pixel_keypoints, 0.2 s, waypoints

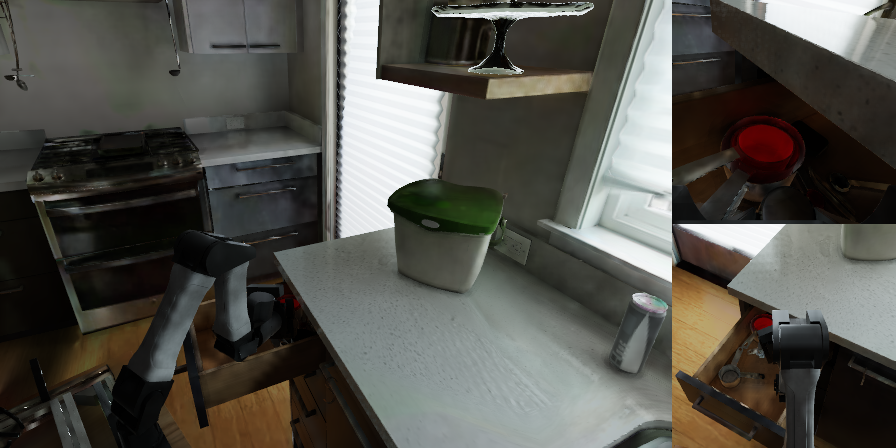R -135 280 1091, 29 -13 95, 95 -4 -30, 49. Camera 603, 1 -90 -44

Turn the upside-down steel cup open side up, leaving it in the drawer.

R425675501443650498461653492
